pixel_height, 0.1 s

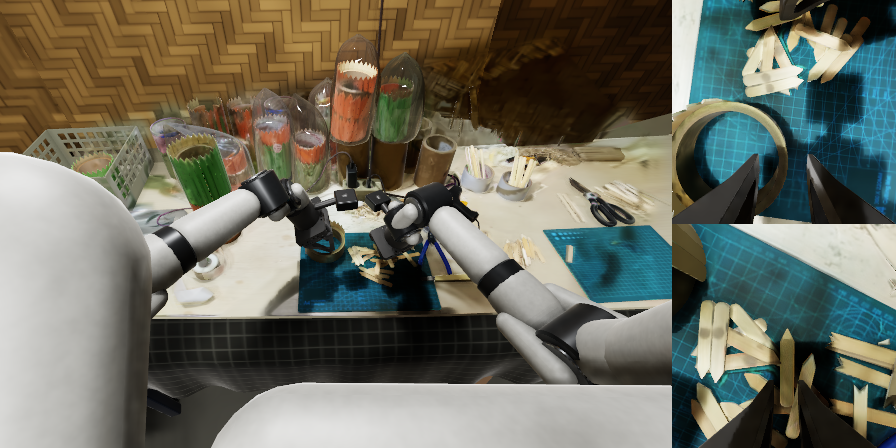R 116 591 503, -18 91 37, 88 -1 47, 15. L -9 549 484, 47 88 8, 16 1 -99, 30. Base. Camera 630, 1 71 70, 100 -1 0

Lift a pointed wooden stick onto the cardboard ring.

R382249037500500500501 L329242079502501501499 B500500500
